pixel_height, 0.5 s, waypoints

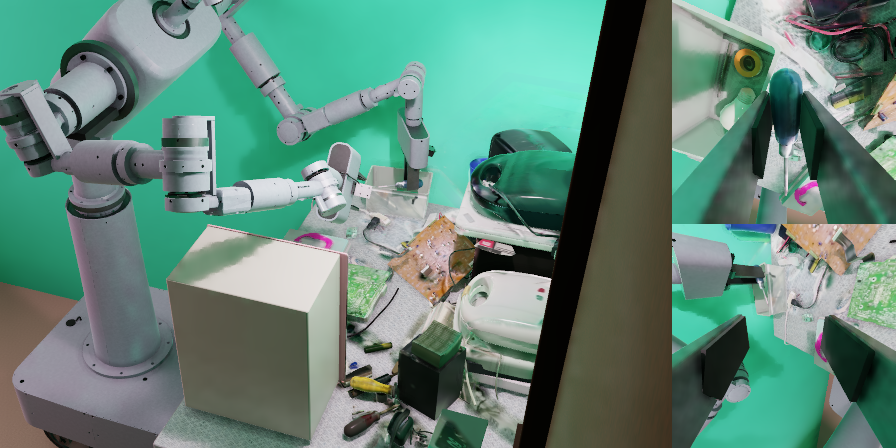R 42 1028 1525, 27 64 72, -22 77 -60, 60. L 190 1159 1767, 3 100 2, 17 2 -98, 21. Camera 1293, 0 59 81, 100 0 0

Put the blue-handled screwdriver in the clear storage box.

R356193266500500500500 L404174127525573488494
